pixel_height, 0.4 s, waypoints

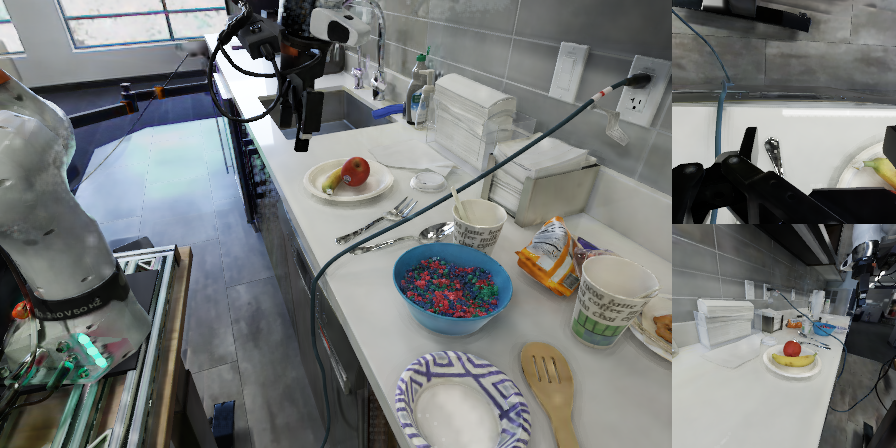R -84 244 629, -23 97 3, -37 -12 92, 88. Camera 472, -2 55 83, 100 4 0

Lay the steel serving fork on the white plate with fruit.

R359198088493477483500
